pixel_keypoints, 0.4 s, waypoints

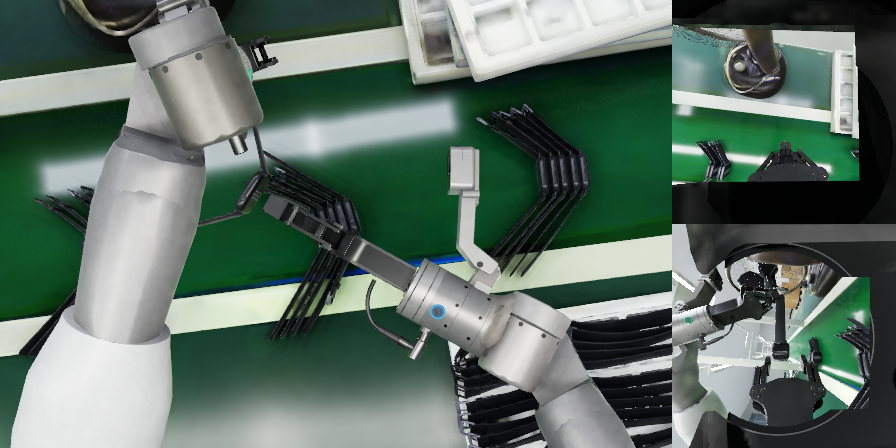R -50 -12 716, -87 -47 12, 9 8 99, 56. L -99 -155 720, -4 -27 96, 94 -33 -6, 1. Camera 847, -7 -22 -97

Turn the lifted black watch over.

R538563493422461498436475492 L383273500406256500389265500
